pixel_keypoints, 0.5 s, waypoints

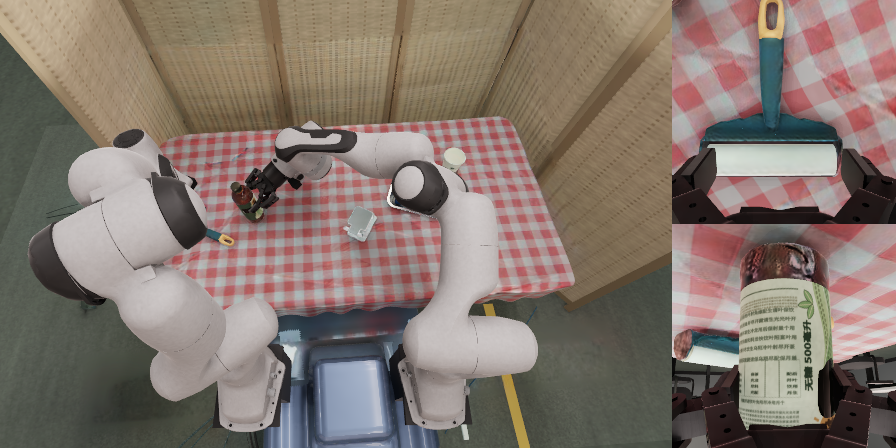R -279 -71 1201, -71 66 25, 53 73 -42, 55. L -463 -37 1128, 0 47 88, -39 81 -44, 85. Camera 1120, 0 -47 -88

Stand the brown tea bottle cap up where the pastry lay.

R435430502406462484411474499 L331449500338501501356463498
